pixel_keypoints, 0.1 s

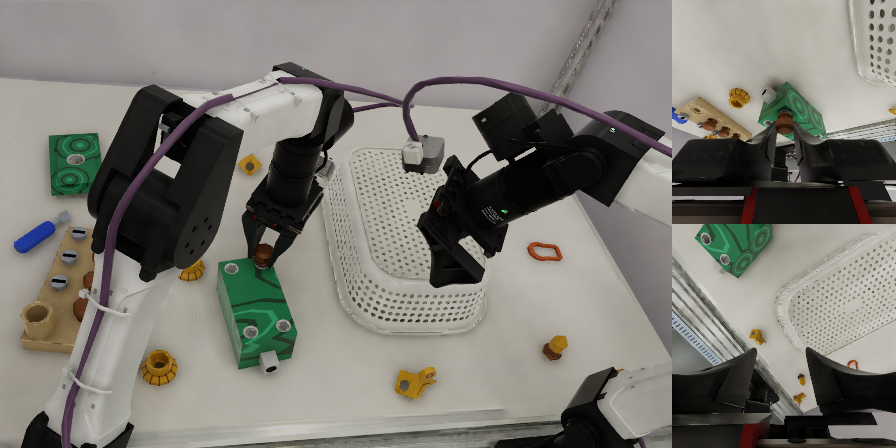R 135 38 759, -61 36 71, 38 -65 66, 78. L -98 38 839, -23 65 73, 90 43 -10, 27. Camera 731, 19 -68 -71

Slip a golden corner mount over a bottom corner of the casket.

R663526498610649511608554501 L445449501439540504425538494
